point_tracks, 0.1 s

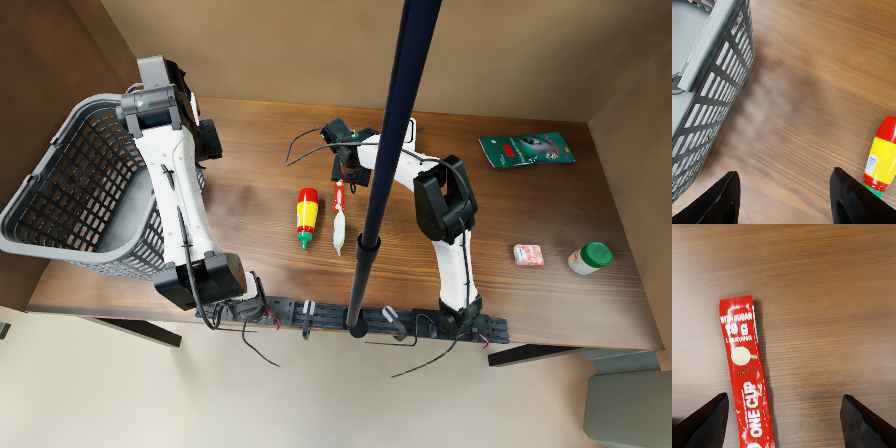R 46 -137 974, 4 10 99, 98 17 -6, 62. L -284 -146 697, -17 3 99, 94 -28 17, 46. Camera 881, 2 -47 -88
0: (352.2, 165.9, 0.855)
1: (338.0, 175.0, 0.976)
2: (365.5, 179.6, 0.972)
10: (185.2, 138.1, 0.579)
11: (216.8, 150.5, 0.703)
12: (185.0, 158.2, 0.691)

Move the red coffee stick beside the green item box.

0: (344.7, 165.9, 0.861)
1: (331.0, 175.1, 0.982)
2: (358.5, 177.6, 0.979)
10: (185.2, 138.1, 0.579)
11: (217.0, 150.4, 0.703)
12: (185.0, 158.1, 0.691)
